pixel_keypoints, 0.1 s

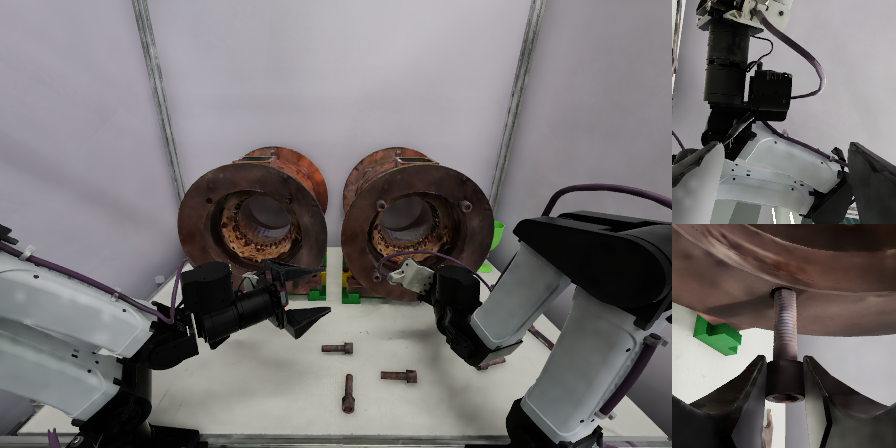R 287 146 667, 23 -26 94, 40 -85 -33, 21. L -31 124 505, 82 -19 54, -13 -98 -15, 73. Camera 500, 0 -93 -37

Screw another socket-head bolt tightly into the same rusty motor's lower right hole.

R626630503614594498618584508 L421636500480562499487637501
